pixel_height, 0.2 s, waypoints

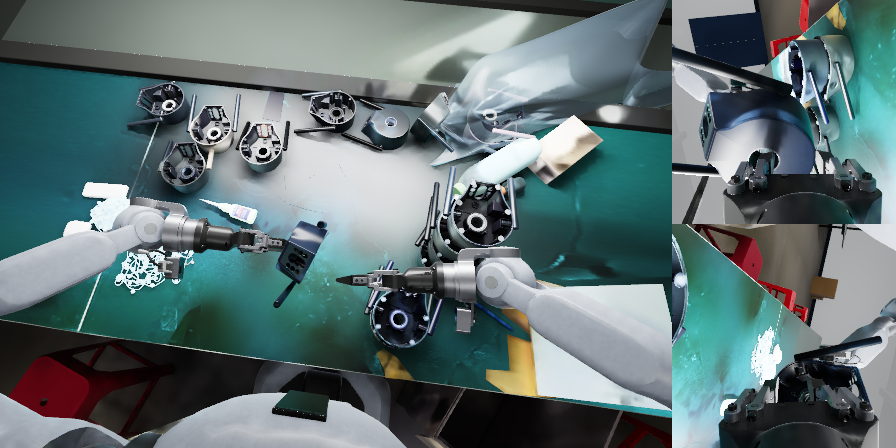R 15 655 118, -97 23 5, -24 -95 -21, 33. L -89 664 188, 98 21 -7, -20 97 16, 46. Camera 867, 0 94 34, 100 0 0

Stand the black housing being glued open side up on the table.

R341279207507492513501 L293261212501515480455
